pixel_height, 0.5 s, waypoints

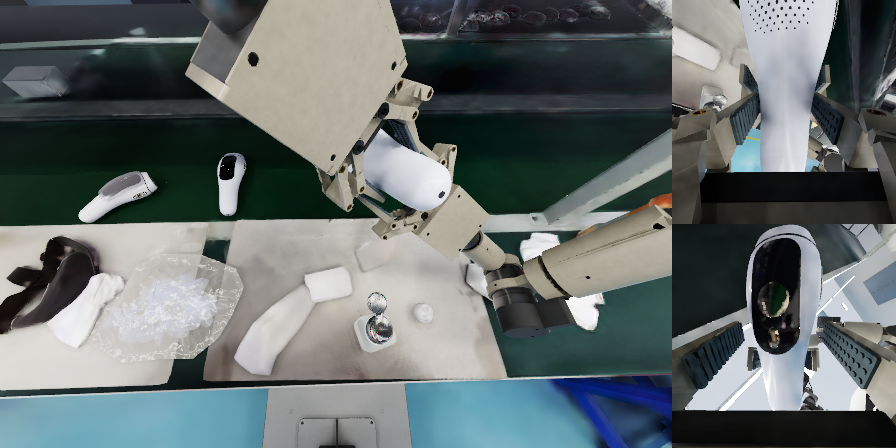R 47 205 183, -77 -60 22, -58 51 -63, 76. L 58 188 160, 50 83 23, 57 -52 64, 52. Base. Head 0 63. Camera 527, 0 89 45, 100 0 0

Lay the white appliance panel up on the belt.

R371158328500500500459 L392169339500500500459 B500500500
